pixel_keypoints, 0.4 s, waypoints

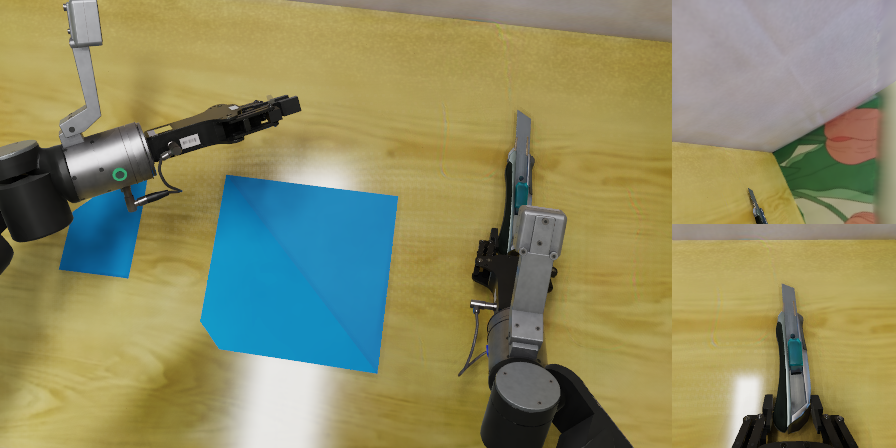R 204 22 993, 13 -57 81, 98 17 -4, 35. L -55 -118 861, 93 -32 20, 28 25 -93, 35. Camera 981, 0 -25 -97

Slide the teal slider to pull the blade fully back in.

R656617470642506468659509470 L330379500452330498439320503
